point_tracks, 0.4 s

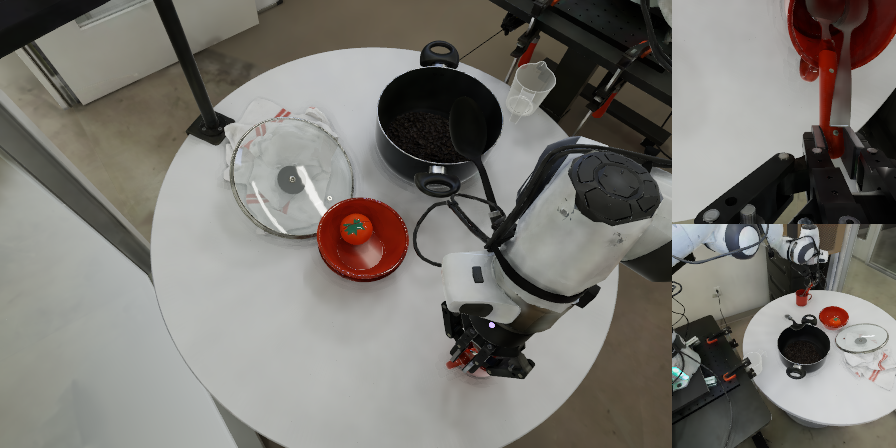R 177 188 596, -13 64 75, 66 62 -42, 16. Camera 758, -1 -45 -90
0: (500.0, 318.1, 0.505)
1: (453.5, 350.0, 0.603)
2: (474.1, 369.8, 0.588)

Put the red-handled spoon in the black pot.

0: (512.8, 308.0, 0.453)
1: (464.4, 349.2, 0.547)
2: (477.3, 361.3, 0.539)
